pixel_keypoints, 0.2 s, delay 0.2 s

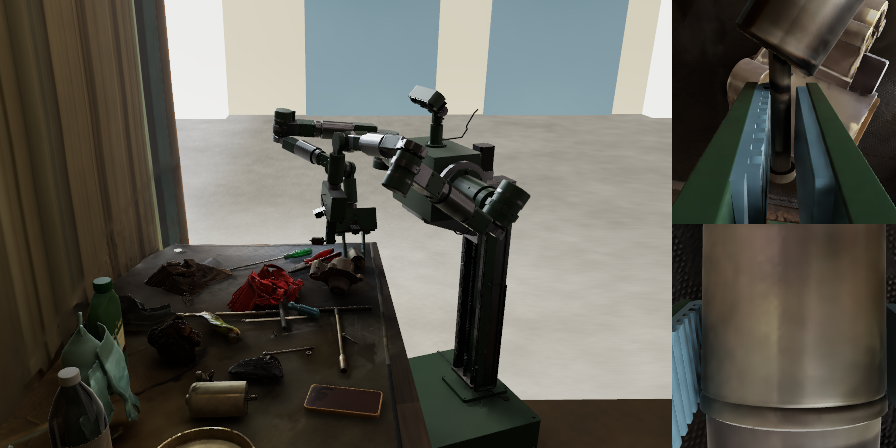R 61 100 2008, 7 99 -8, -98 5 -17, 52. L -17 42 1760, -8 93 35, -19 -36 91, 8. Camera 818, 0 -94 -34

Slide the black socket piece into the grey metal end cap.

R516491500526545499511547501 L499465507494521505495525509
